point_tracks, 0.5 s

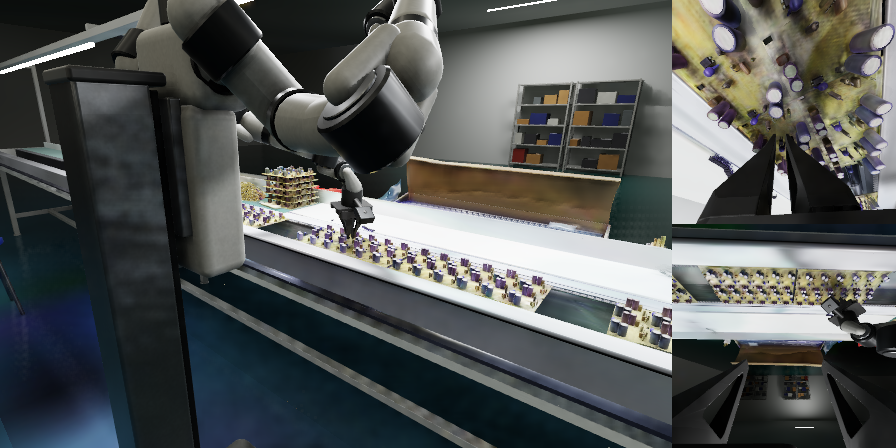R 120 -186 725, 34 69 64, -78 -17 61, 89. L 39 29 1064, -3 93 38, -94 10 -32, 11. Camera 334, 0 -96 -28
0: (382.5, 65.7, 0.649)
1: (425.6, 126.5, 0.692)
2: (375.1, 125.4, 0.758)
10: (352.0, 193.4, 1.018)
11: (344.7, 235.2, 1.059)
12: (355.1, 234.0, 1.069)

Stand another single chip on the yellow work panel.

10: (351.8, 187.9, 1.014)
11: (344.7, 230.1, 1.054)
12: (354.8, 228.9, 1.064)
